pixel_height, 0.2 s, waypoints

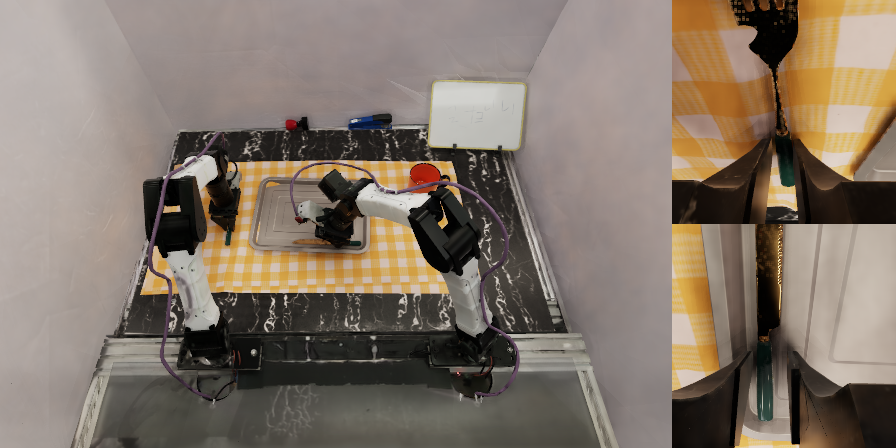R -17 931 499, -43 90 0, 3 1 100, 28. L -330 937 552, 0 100 1, 100 0 -2, 13. Camera 952, -2 86 51, 100 2 0

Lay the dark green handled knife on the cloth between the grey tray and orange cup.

R337240017499502498484 L231226013499500499517
